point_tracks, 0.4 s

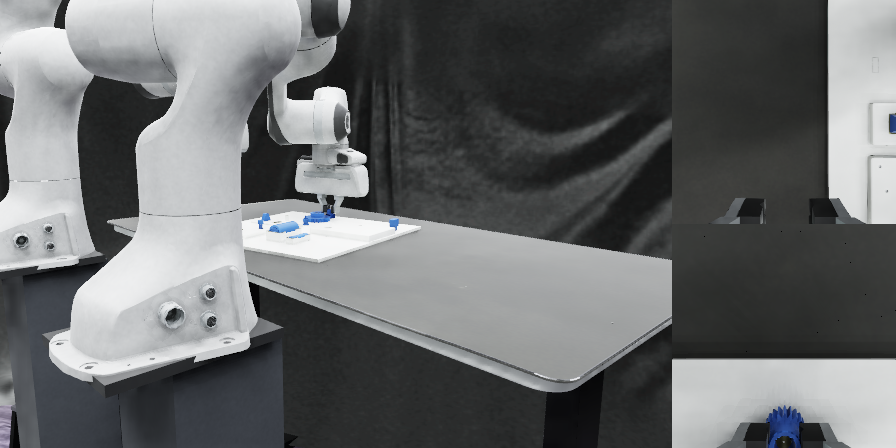R -14 -39 1360, 0 98 18, 81 10 -58, 15. L -290 -137 1312, 0 98 18, 81 10 -58, 22. Camera 235, 0 -98 -18
0: (330.3, 159.5, 1.339)
1: (324.8, 207.7, 1.370)
2: (336.1, 209.0, 1.350)
10: (212.0, 115.1, 1.290)
11: (220.3, 166.8, 1.300)
12: (208.3, 166.1, 1.324)

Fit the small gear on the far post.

0: (330.3, 160.3, 1.339)
1: (327.1, 208.8, 1.366)
2: (333.7, 209.5, 1.354)
10: (212.0, 115.1, 1.291)
11: (220.6, 166.9, 1.300)
12: (208.0, 166.1, 1.325)
